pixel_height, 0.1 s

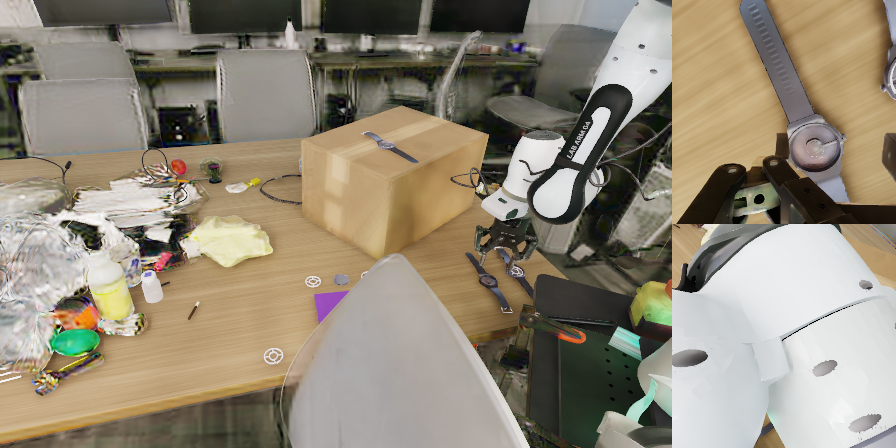R 417 653 814, -2 100 -1, 97 2 -24, 60. Camera 700, 2 55 83, 100 -3 0

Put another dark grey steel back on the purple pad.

R488268058501493498501
